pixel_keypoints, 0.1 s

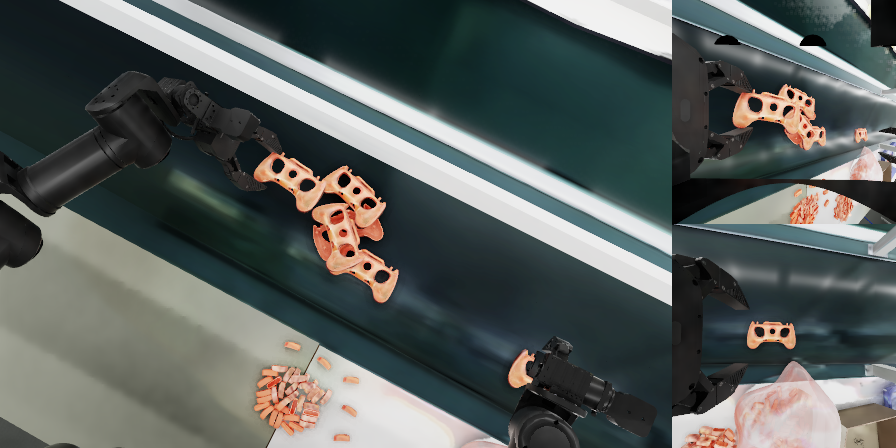R 376 290 917, 19 24 95, -46 88 -13, 101. L -137 -112 1002, 50 35 79, -43 89 -12, 69. Camera 1050, 0 -14 -99

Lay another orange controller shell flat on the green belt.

R712737502710688502686772502 L377376501411436504423400500
